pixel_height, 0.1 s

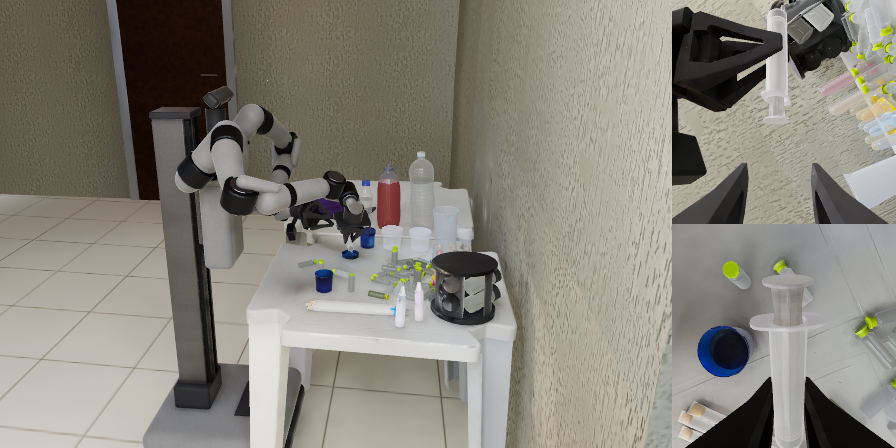R 38 665 1684, -12 91 40, 97 1 26, 17. L -22 635 1777, 85 10 -51, 18 86 48, 37. Camera 832, 0 34 94, 100 0 0

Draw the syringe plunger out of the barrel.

R348240167500500500494 L329220197500500500499
